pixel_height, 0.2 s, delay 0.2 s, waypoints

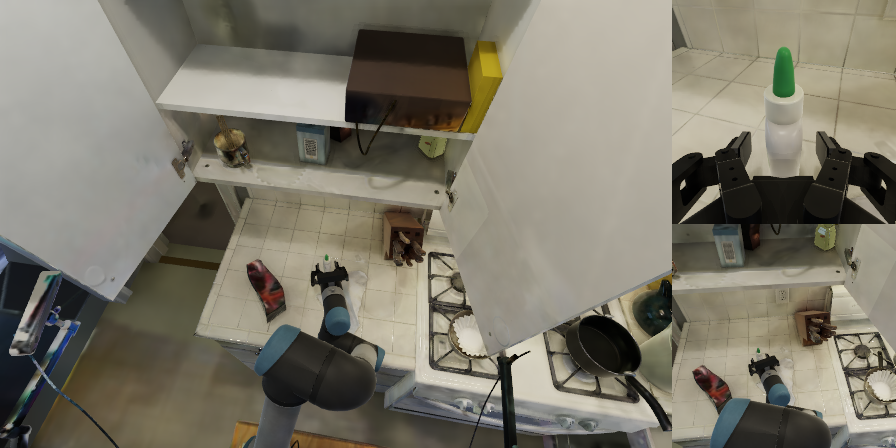R -34 1122 528, -15 45 88, 99 0 16, 58. Camera 1186, 0 84 54, 100 0 0

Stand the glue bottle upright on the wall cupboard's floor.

R327268054499499500499
